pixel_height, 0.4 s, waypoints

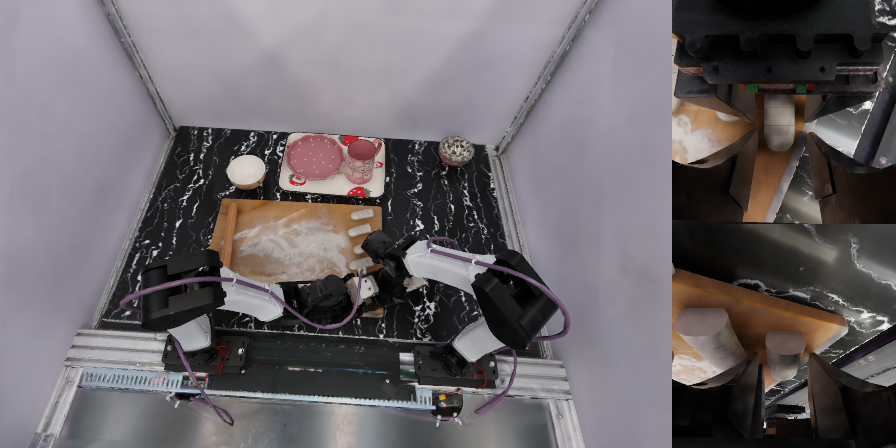R 103 903 301, -12 99 -6, 35 -2 -94, 46. L 75 898 288, 77 58 28, 35 0 -94, 46. Camera 934, 2 86 51, 100 -2 0

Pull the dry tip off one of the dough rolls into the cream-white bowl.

R367300030500499500454 L357304037501500500454
